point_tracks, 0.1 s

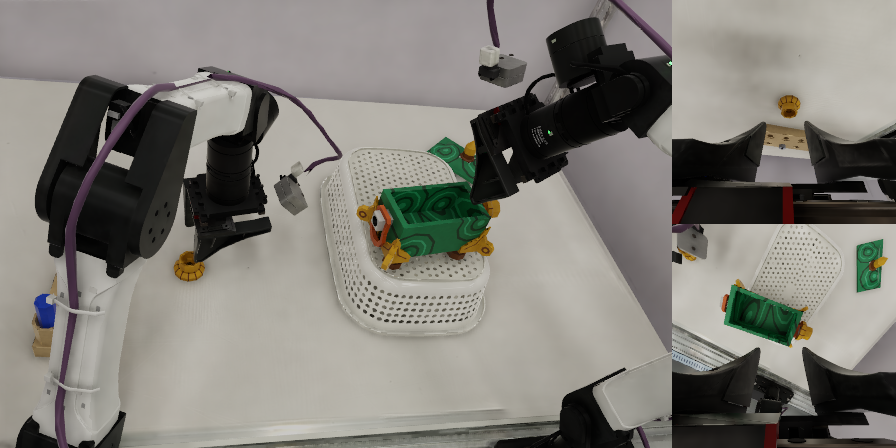R 204 -53 786, -51 20 84, 76 -36 55, 67. L -194 18 867, -18 65 74, 33 75 -57, 62. Camera 731, 19 -68 -71
0: (569.9, 156.8, 0.686)
1: (471.6, 194.4, 0.762)
2: (512.9, 173.0, 0.810)
10: (201.7, 178.1, 0.778)
11: (206.6, 259.3, 0.844)
12: (195.1, 215.6, 0.891)

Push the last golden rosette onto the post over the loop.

0: (570.0, 156.9, 0.686)
1: (471.8, 194.4, 0.762)
2: (512.8, 173.2, 0.810)
10: (197.2, 181.7, 0.777)
11: (201.4, 264.6, 0.838)
12: (189.7, 222.4, 0.886)
